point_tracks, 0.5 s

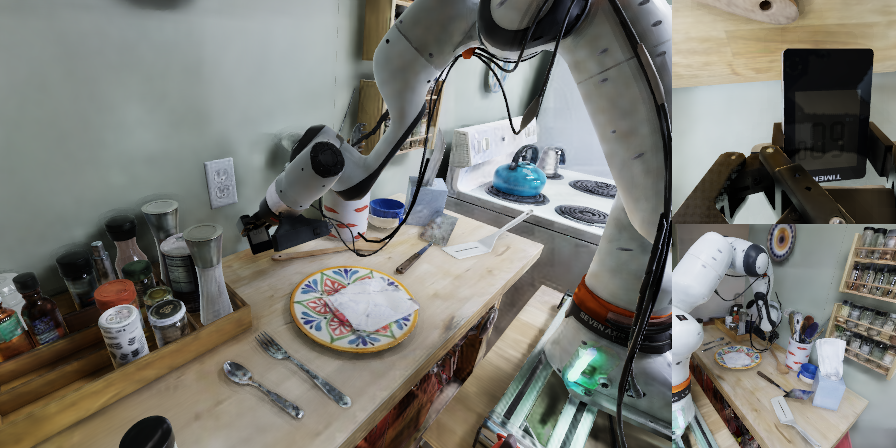R -206 14 826, -56 38 74, -72 22 -66, 60. Camera 472, 4 -89 -45
0: (274.8, 210.5, 0.737)
1: (268.5, 226.2, 0.852)
2: (240.7, 233.3, 0.800)

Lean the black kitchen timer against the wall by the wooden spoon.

0: (273.3, 213.9, 0.755)
1: (260.2, 230.0, 0.856)
2: (246.7, 233.7, 0.830)
